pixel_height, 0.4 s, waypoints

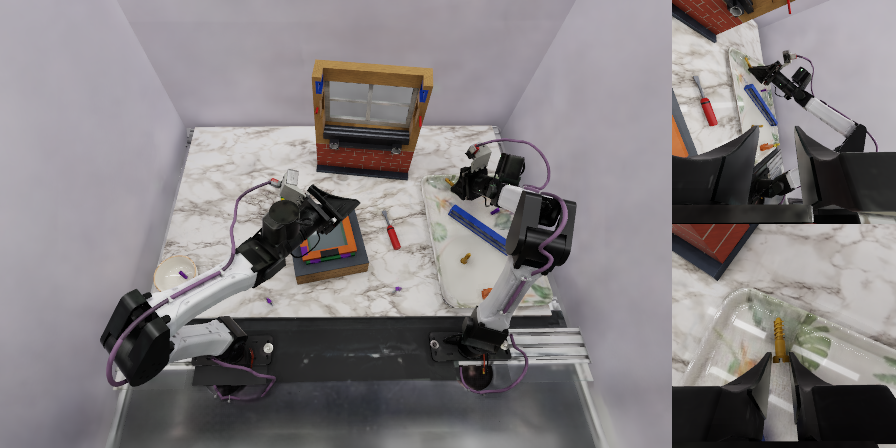R 387 902 653, -42 56 72, 88 5 47, 18. L 33 685 440, 65 12 75, 33 -94 -14, 40. Camera 949, 0 87 50, 100 0 0

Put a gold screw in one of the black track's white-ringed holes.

R418191077499502496482 L349206264500500500501
